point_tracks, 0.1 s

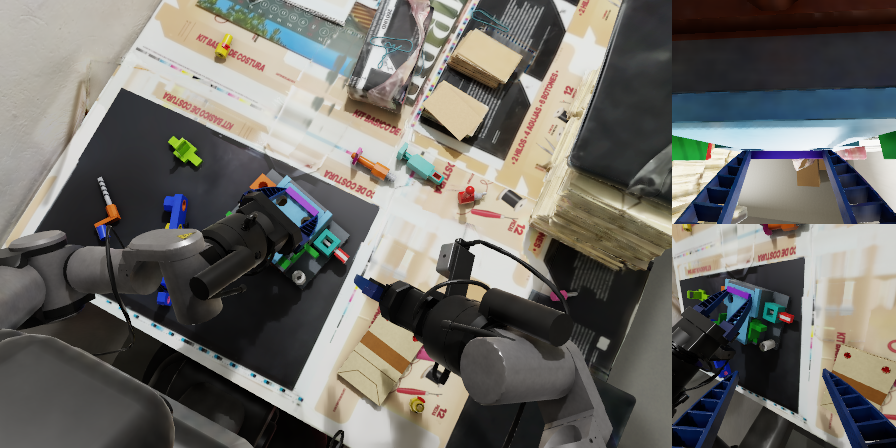R 69 105 789, -44 -18 88, 76 45 47, 87. L -68 -35 931, 48 -38 79, -75 -65 15, 71. Camera 971, 0 -22 -98
0: (427.7, 320.8, 0.683)
1: (355.0, 279.4, 0.763)
2: (405.5, 306.3, 0.814)
10: (257.9, 230.6, 0.836)
11: (279.8, 188.5, 0.937)
12: (317.1, 221.2, 0.924)

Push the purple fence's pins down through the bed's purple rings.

0: (427.9, 320.5, 0.683)
1: (355.4, 279.3, 0.764)
2: (405.4, 306.0, 0.813)
10: (257.9, 230.6, 0.836)
11: (282.3, 190.8, 0.937)
12: (314.4, 218.9, 0.925)
